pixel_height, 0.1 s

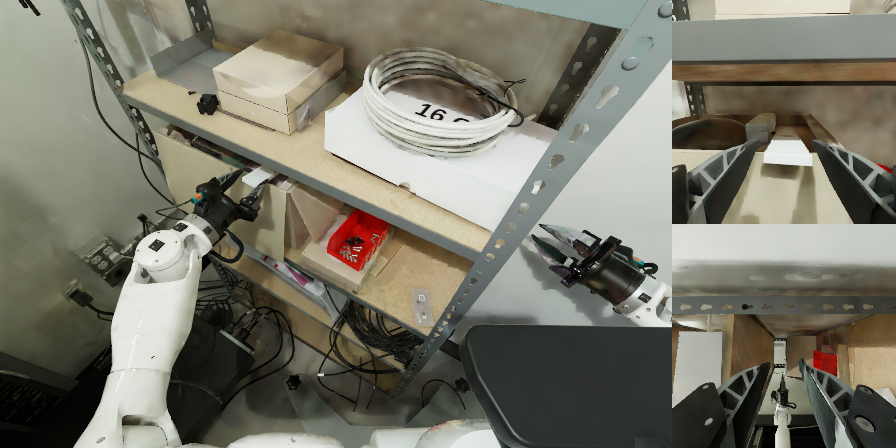R 406 529 377, -66 0 75, 0 100 0, 34. L -192 532 543, 48 2 88, 88 -1 -48, 62. Camera 800, 0 79 61, 100 0 0

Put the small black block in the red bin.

R542237271500500500501 L242184277499498501501
